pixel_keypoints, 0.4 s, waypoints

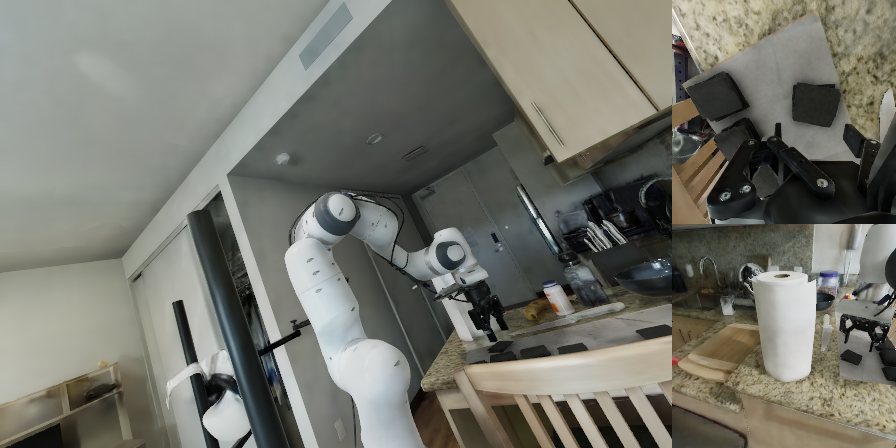R 489 331 820, 37 90 -24, 79 -17 58, 75. Camera 346, -38 -90 22

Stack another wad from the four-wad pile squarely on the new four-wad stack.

R641616516653682528668664510
